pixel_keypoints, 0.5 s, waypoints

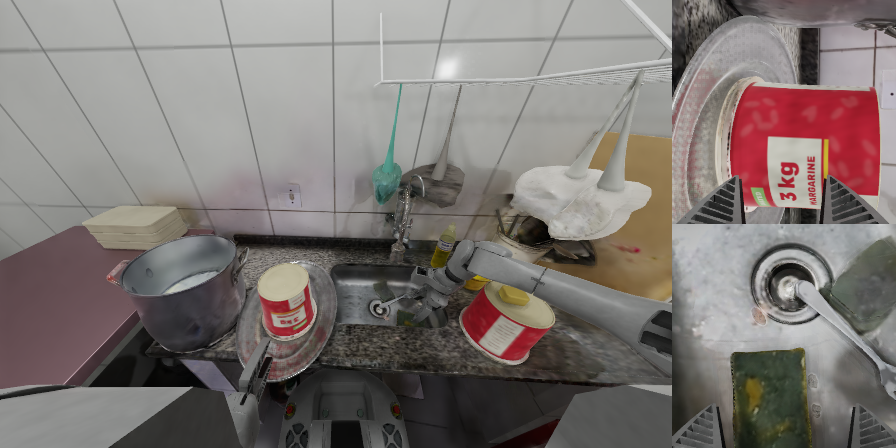R 314 331 736, -20 73 65, 38 -56 74, 89. L -174 323 470, 5 -27 96, 1 -96 -27, 55. Base. Camera 774, -1 -84 -54

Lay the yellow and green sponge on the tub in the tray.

R595609521580655498579616518 L405780500430673498432711502 B500500500
